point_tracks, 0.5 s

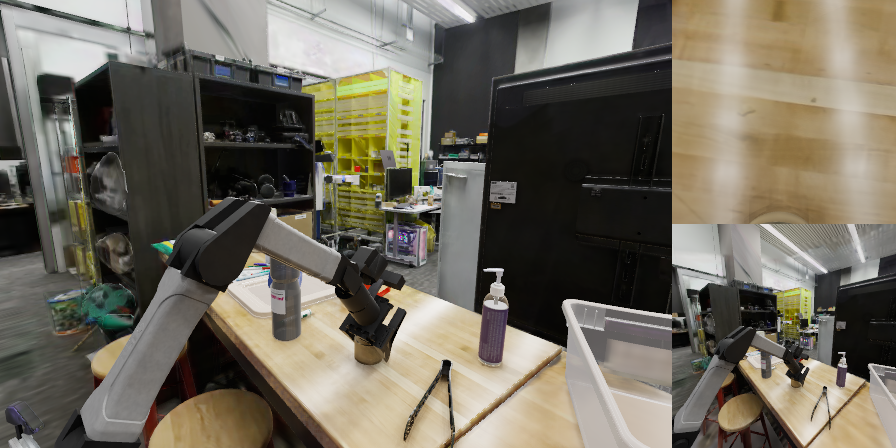R 82 284 765, 43 67 60, 71 16 -69, 73. Camera 446, 0 -98 -20
0: (350.6, 323.8, 0.693)
1: (356.7, 342.2, 0.797)
2: (389.2, 359.4, 0.733)

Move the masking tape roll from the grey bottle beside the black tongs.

0: (348.4, 302.0, 0.651)
1: (355.0, 323.5, 0.757)
2: (389.9, 339.7, 0.693)
